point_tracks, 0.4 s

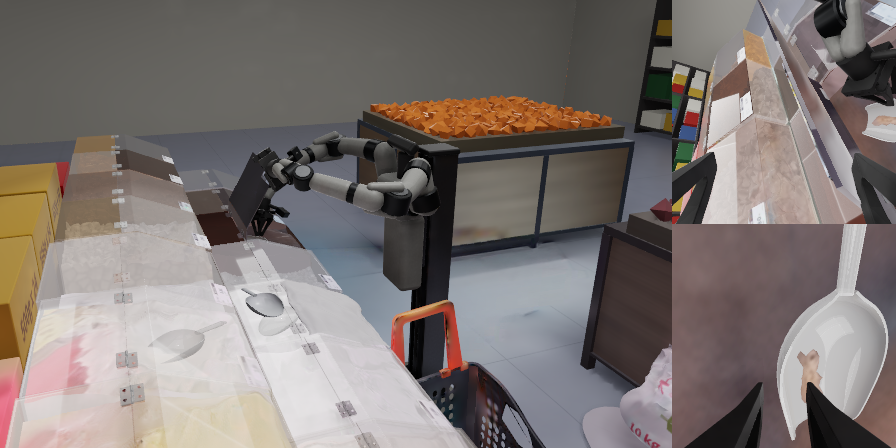R -291 34 2244, -13 99 5, -39 -1 -92, 27. L -238 -175 1982, -47 2 88, 52 81 26, 87. Base. Camera 778, 0 -94 -34
0: (263.3, 201.5, 2.238)
1: (262.5, 232.9, 2.266)
2: (256.1, 232.9, 2.222)
10: (278.6, 168.0, 1.876)
11: (273.7, 185.1, 1.995)
12: (256.0, 158.3, 1.968)
base: (0.000, 0.000, 0.000)

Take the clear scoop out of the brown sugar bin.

0: (262.9, 203.5, 2.238)
1: (262.0, 234.9, 2.265)
2: (255.7, 234.9, 2.221)
10: (278.6, 167.9, 1.876)
11: (273.8, 185.2, 1.995)
12: (255.9, 158.2, 1.968)
